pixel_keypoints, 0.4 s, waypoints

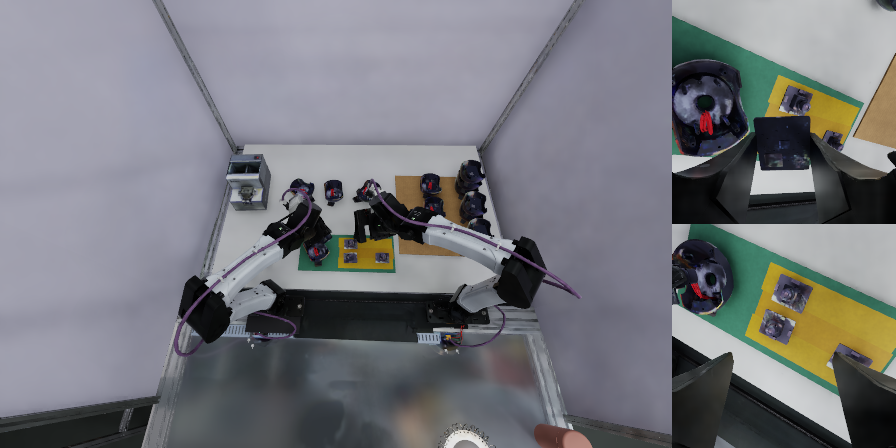R 102 33 902, -42 -1 91, 89 -17 42, 81. L -44 32 932, 25 -16 95, 77 -56 -30, 40. Camera 966, -3 -47 -88

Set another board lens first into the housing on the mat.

R549529498517527511546507494 L478531543484522554472532532
